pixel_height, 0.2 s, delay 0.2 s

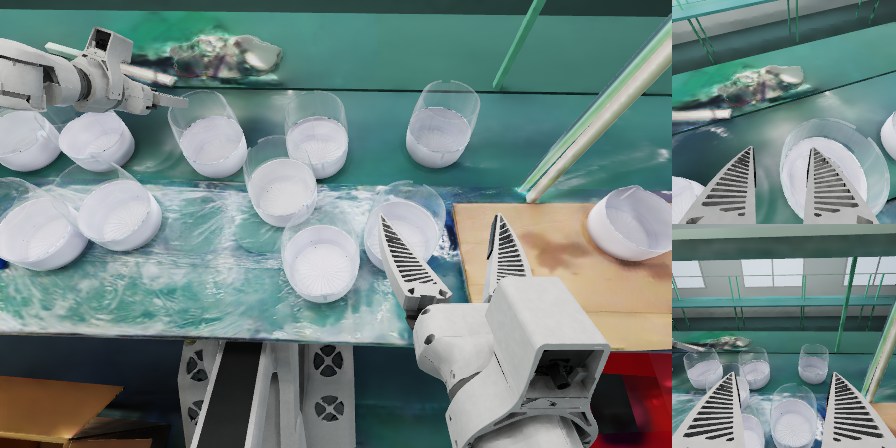R 115 333 172, -1 35 94, 100 2 1, 119. L -392 551 619, 14 73 67, 94 10 -31, 72. Base. Camera 747, -1 89 46, 100 1 0

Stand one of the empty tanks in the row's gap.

R440225413 L176105165500500500501 B500500500
